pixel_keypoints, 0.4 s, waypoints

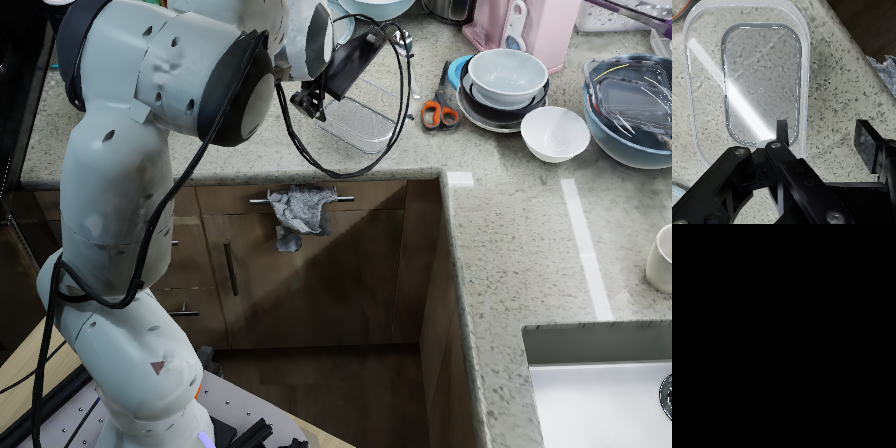R -12 -214 1417, 17 45 88, -58 77 -27, 52. Camera 1137, 0 -59 -81

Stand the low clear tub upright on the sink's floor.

R490253500511297501488338500
